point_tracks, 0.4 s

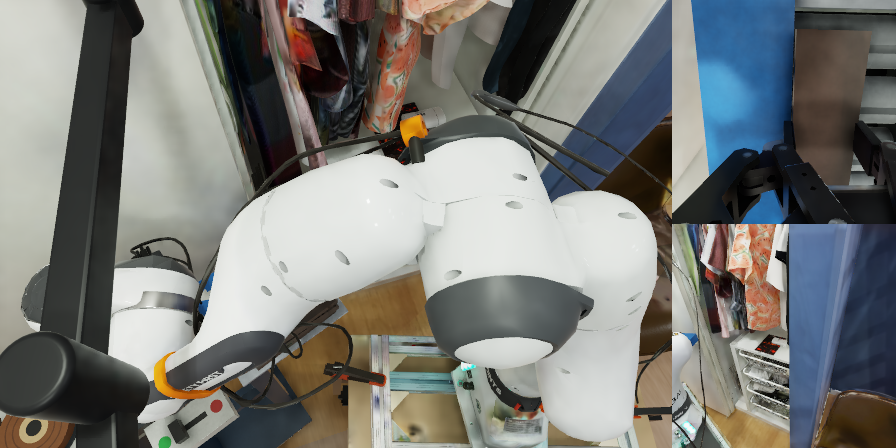R -306 227 787, 0 45 89, 60 71 -36, 45. Camera 968, 0 -45 -89
0: (134.4, 338.0, 0.680)
1: (153.2, 338.6, 0.799)
2: (170.4, 368.9, 0.775)

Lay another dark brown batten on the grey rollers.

0: (134.4, 338.0, 0.680)
1: (150.3, 333.4, 0.803)
2: (173.6, 374.4, 0.771)
